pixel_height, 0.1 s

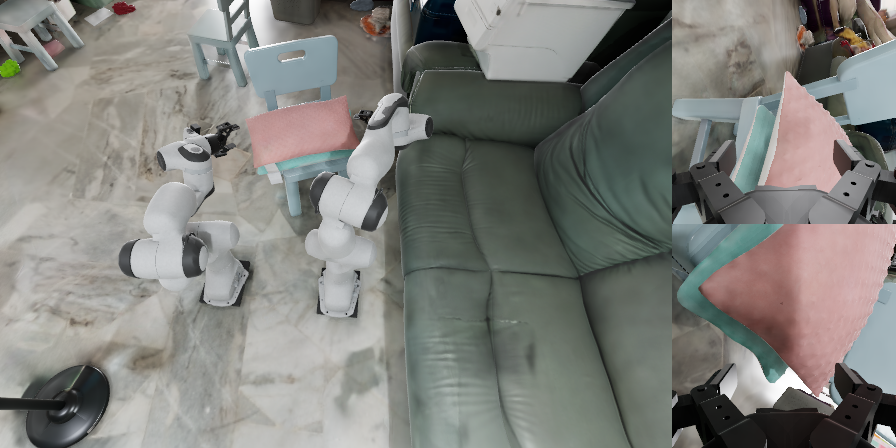R 105 1010 1072, -65 50 57, -57 -82 6, 85. L -405 1020 1017, 55 39 74, 36 -91 20, 85. Camera 1453, 0 86 51, 100 0 0

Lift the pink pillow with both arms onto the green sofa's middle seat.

R361123444499505503500 L236136434499494496500
